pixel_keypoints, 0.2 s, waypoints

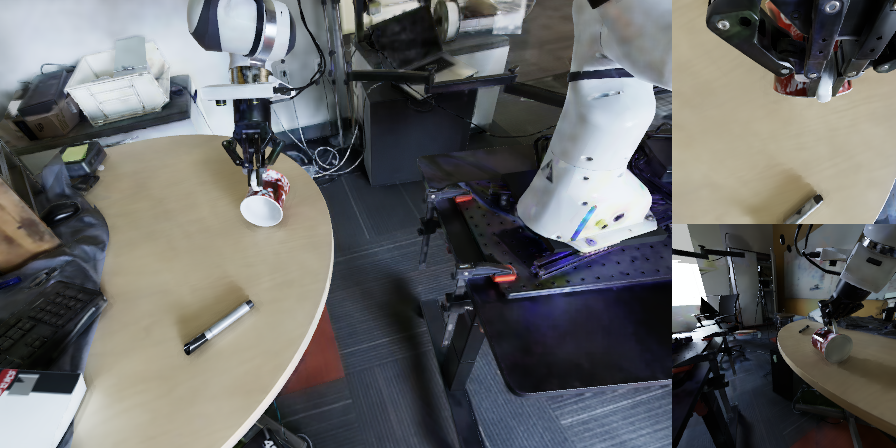R -168 -90 748, 2 99 10, 99 0 -15, 13. Camera 559, -10 -71 -70

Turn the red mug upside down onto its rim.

R418350497416438499425439502
